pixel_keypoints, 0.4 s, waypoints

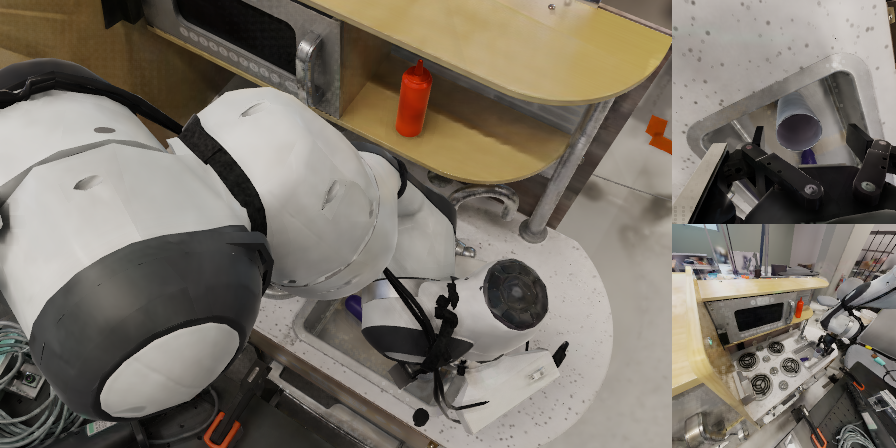R 133 188 932, -11 37 92, -85 45 -28, 84. Camera 913, 0 -49 -87

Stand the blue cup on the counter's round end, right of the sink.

R613675528620670524563725527
